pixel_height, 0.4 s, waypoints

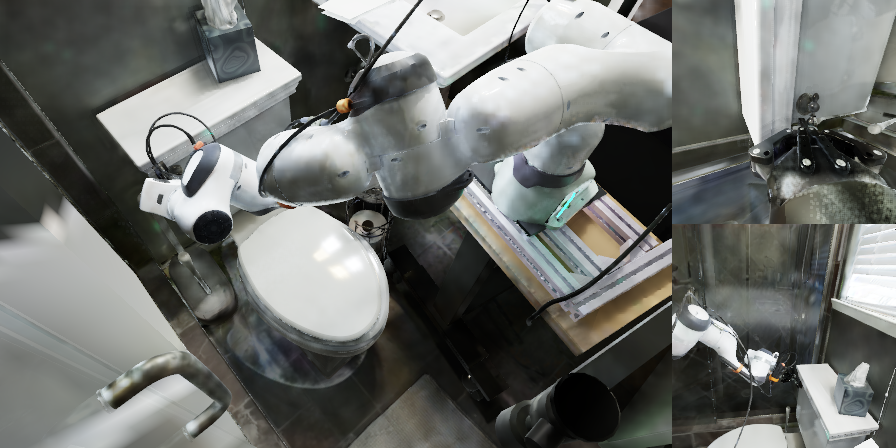R -404 810 633, -55 48 68, 36 87 -33, 0. Camera 1161, 0 85 53, 100 0 0

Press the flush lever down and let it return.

R163190326499497501500
